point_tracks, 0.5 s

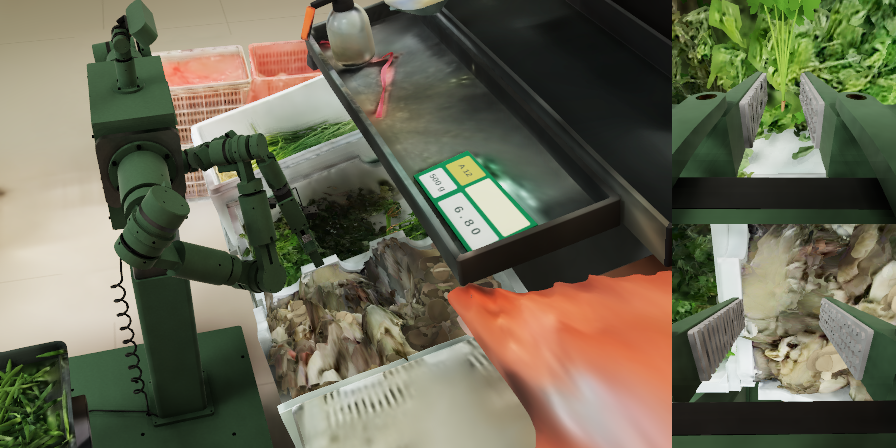R -51 72 1996, 33 69 64, 29 57 -77, 58. L -184 43 2323, 22 74 64, 26 59 -77, 26. Camera 1399, 0 -80 -60
0: (296.5, 219.1, 1.919)
1: (310.3, 244.4, 2.026)
2: (319.1, 264.1, 1.966)
10: (258.0, 207.2, 2.246)
11: (271.6, 244.7, 2.305)
12: (268.2, 234.7, 2.341)

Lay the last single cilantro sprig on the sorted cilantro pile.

0: (296.5, 219.1, 1.919)
1: (310.2, 244.1, 2.027)
2: (319.2, 264.3, 1.965)
10: (258.5, 213.9, 2.261)
11: (271.4, 249.5, 2.325)
12: (269.1, 242.7, 2.349)
